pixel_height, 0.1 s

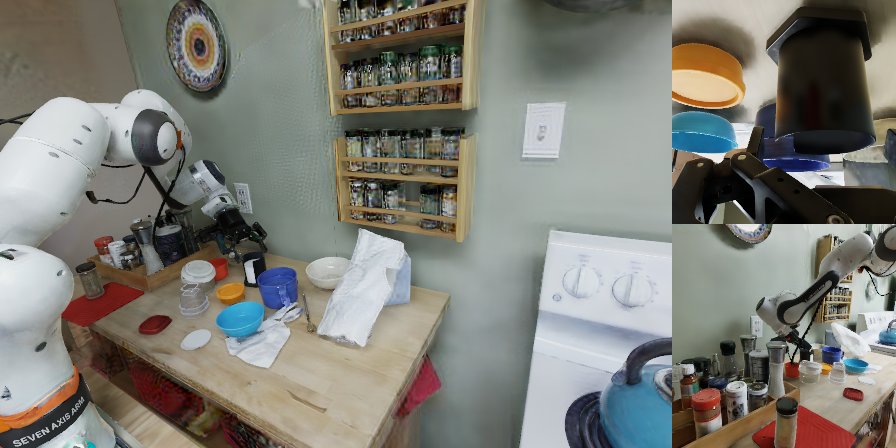R -289 450 961, 51 68 -53, 72 0 69, 87. Camera 532, -3 35 94, 100 8 0

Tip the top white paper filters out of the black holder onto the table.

R251248113506498507501
